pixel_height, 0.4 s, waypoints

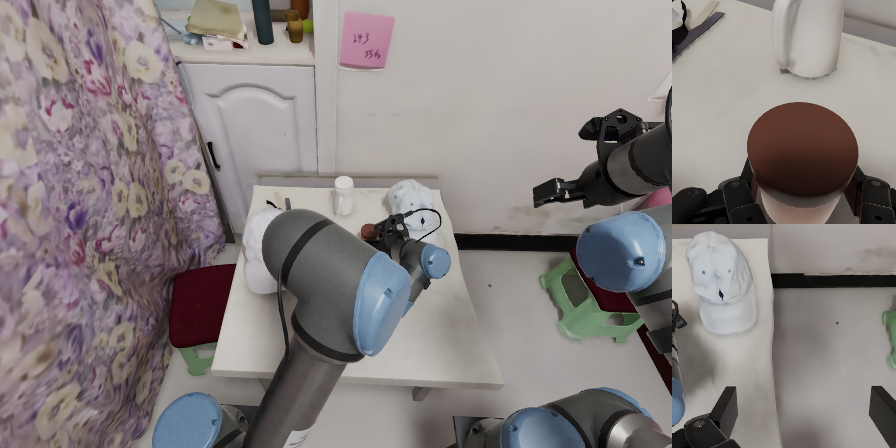R 432 477 450, 3 88 46, 100 -2 -4, 87. L 106 844 646, -43 59 69, 85 0 53, 56. Camera 896, 0 77 64, 100 0 0

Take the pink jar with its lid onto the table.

L369244040502499501460
